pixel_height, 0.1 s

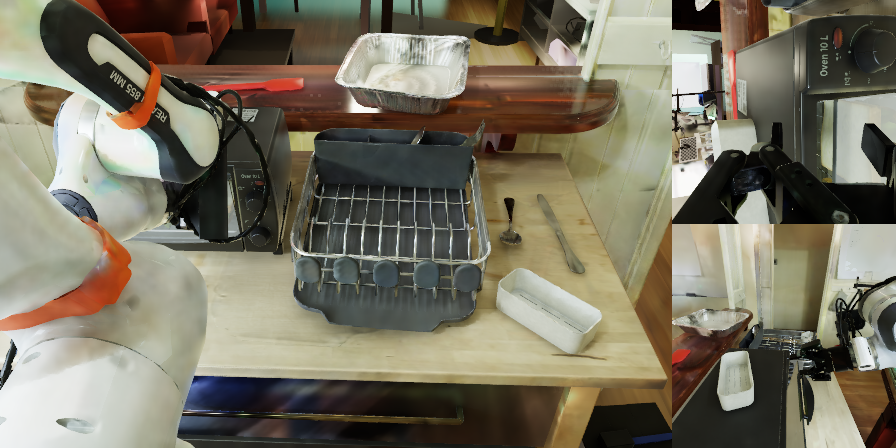R -211 513 816, 25 40 88, -5 91 -40, 60. Camera 713, -1 60 80, 100 2 0

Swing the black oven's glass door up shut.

R212168203502499497499
